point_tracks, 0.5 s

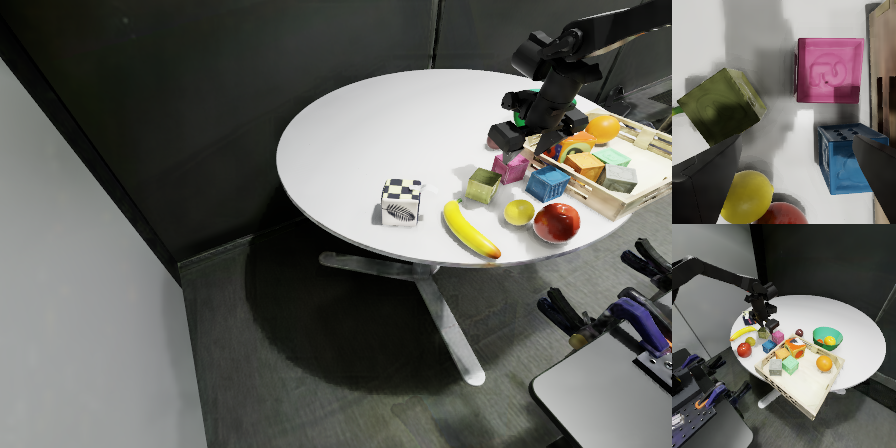R 402 -147 697, 4 58 81, 95 -28 15, 74. Camera 527, -10 -70 -70
0: (550.4, 106.5, 0.600)
1: (503.6, 160.9, 0.690)
2: (541.5, 150.2, 0.704)

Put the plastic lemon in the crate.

0: (549.1, 137.8, 0.560)
1: (507.6, 198.7, 0.636)
2: (547.5, 185.2, 0.651)
